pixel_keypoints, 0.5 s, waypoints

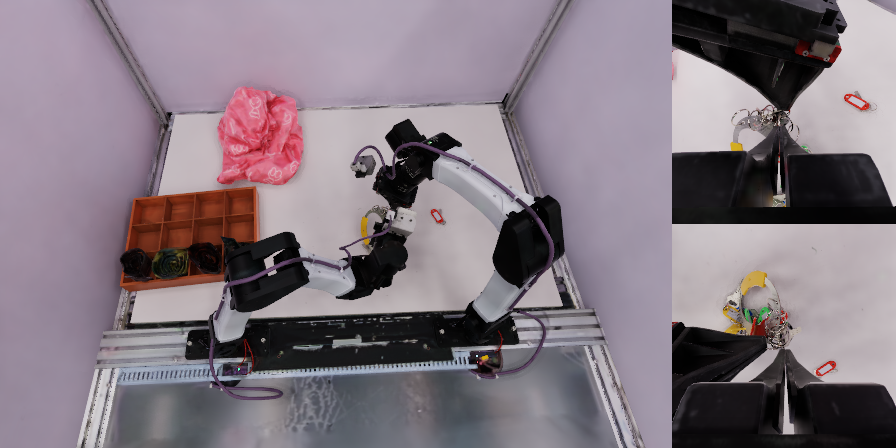R 145 -46 945, -37 35 86, 30 -83 47, 3. L 136 -11 945, 25 -80 55, 96 29 -1, 2. Camera 947, 0 -47 -89

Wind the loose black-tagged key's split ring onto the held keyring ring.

R582443504556480504557473500 L545557507556500509551498508
